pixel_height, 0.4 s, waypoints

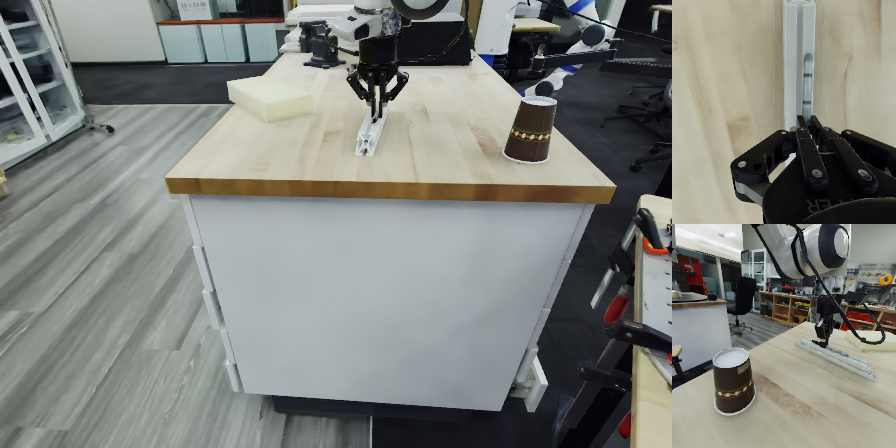R 86 279 846, 5 98 17, 97 -1 -23, 12. Camera 332, -1 57 82, 100 2 0

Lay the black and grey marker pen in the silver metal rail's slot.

R373110054500499501489
